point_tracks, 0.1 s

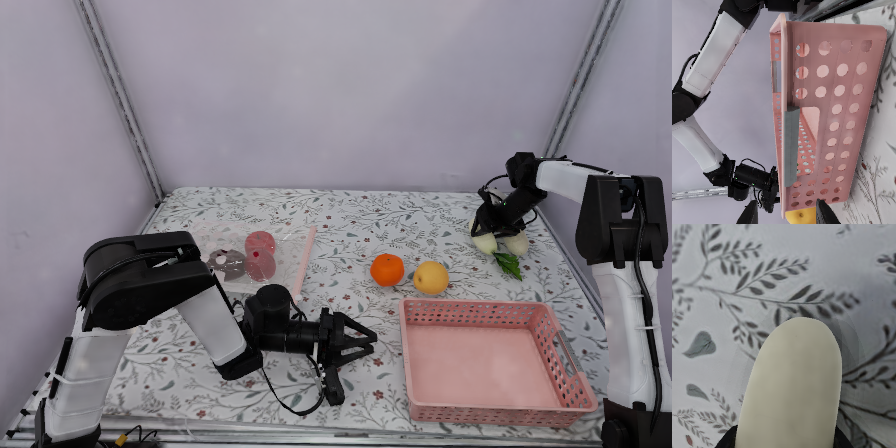R 381 26 953, -29 54 79, 96 11 27, 47. L 58 211 650, 99 10 3, -10 77 64, 32. Camera 668, -1 -76 -64
0: (513.7, 207.6, 0.858)
1: (471.5, 232.7, 0.944)
2: (493.4, 235.5, 0.962)
10: (300.9, 336.8, 0.647)
11: (366.3, 350.9, 0.667)
12: (370.8, 334.4, 0.634)

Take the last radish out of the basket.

0: (513.7, 207.7, 0.858)
1: (472.0, 232.9, 0.944)
2: (492.9, 235.5, 0.962)
10: (300.9, 336.8, 0.647)
11: (366.3, 350.8, 0.667)
12: (370.8, 334.5, 0.634)
